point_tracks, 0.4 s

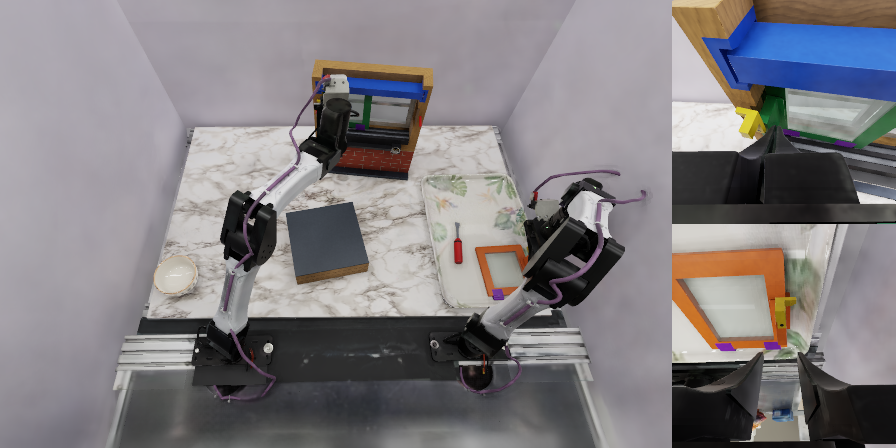R 547 98 943, 2 49 87, 100 -4 0, 37. L -23 -311 976, -11 -78 62, 99 -7 9, 0. Camera 949, 0 -50 -87
0: (563.3, 240.4, 0.838)
1: (528.3, 260.6, 0.943)
2: (549.4, 259.8, 0.943)
10: (332.1, 139.8, 0.902)
11: (331.3, 112.5, 0.977)
12: (324.1, 112.7, 0.975)

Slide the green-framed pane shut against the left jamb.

0: (563.2, 240.4, 0.838)
1: (528.5, 260.6, 0.943)
2: (549.1, 259.8, 0.943)
10: (331.7, 133.7, 0.871)
11: (332.7, 104.6, 0.943)
12: (325.3, 104.9, 0.942)
